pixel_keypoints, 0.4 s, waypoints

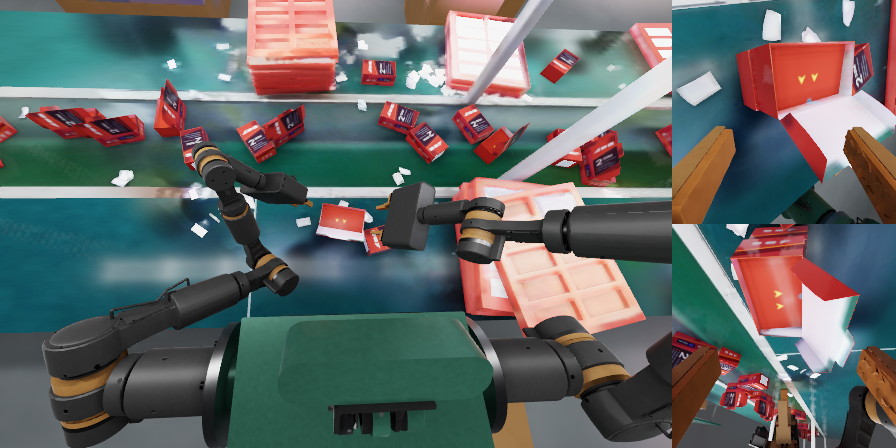R 109 -10 651, -48 5 87, -25 95 -19, 60. L -97 -57 700, 53 26 81, 83 6 -56, 49. Camera 857, 5 -31 -95

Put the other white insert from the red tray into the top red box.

R580486470547472473540511476 L423436490471460470449459499
